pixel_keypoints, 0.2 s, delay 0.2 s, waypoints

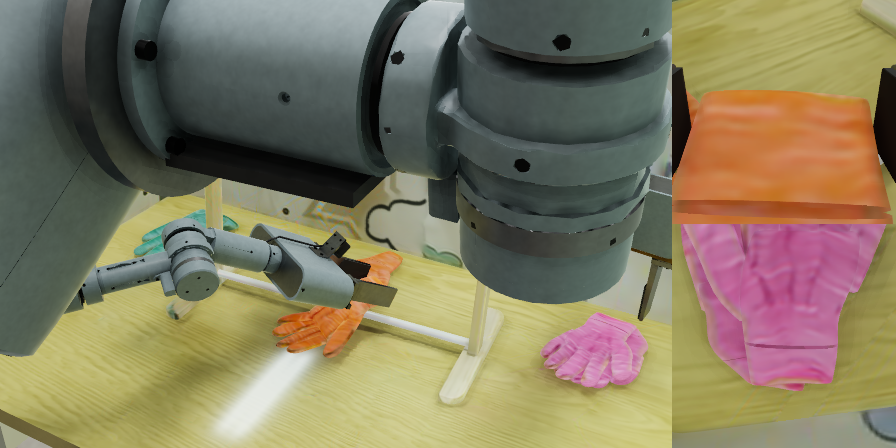R 362 94 1026, 1 87 49, -78 -30 55, 88. L 53 86 1115, 77 23 59, 47 42 -78, 65. Camera 671, 0 -88 -48

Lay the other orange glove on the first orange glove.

R783487502807625503732586501 L475558508551593523517558513
